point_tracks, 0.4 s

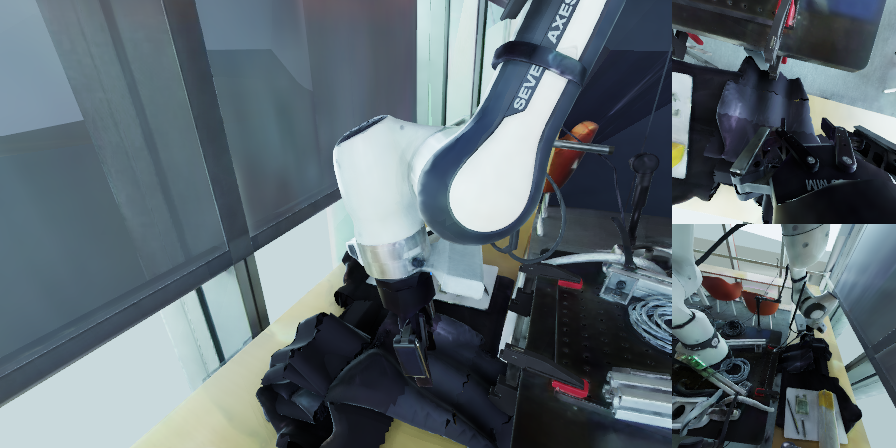R 132 201 475, 31 90 30, -32 40 -86, 64. Camera 515, -9 -91 -41
0: (407.1, 293.2, 0.438)
1: (429.3, 341.7, 0.511)
2: (424.3, 386.3, 0.439)

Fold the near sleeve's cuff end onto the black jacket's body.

0: (428.9, 311.6, 0.427)
1: (443.0, 353.6, 0.508)
2: (444.4, 403.2, 0.436)
